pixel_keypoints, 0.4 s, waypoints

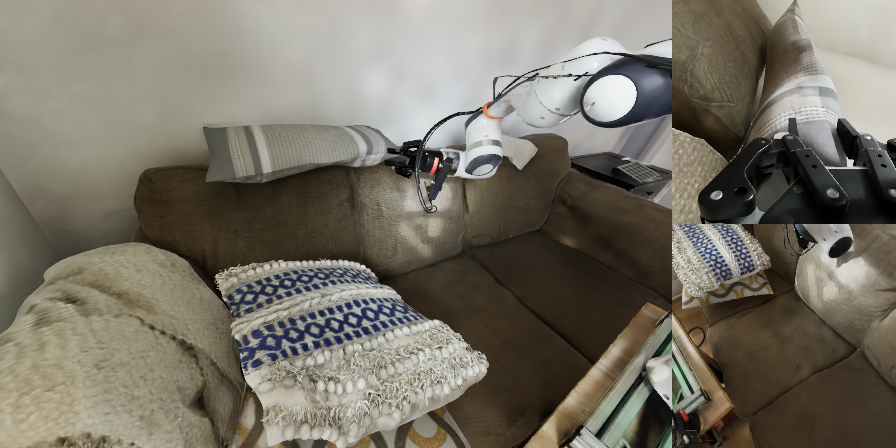R 174 -219 899, -99 -9 -6, 10 -67 -74, 42. Camera 937, 6 -82 -57

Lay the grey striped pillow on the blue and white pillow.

R588404496551401478553394512
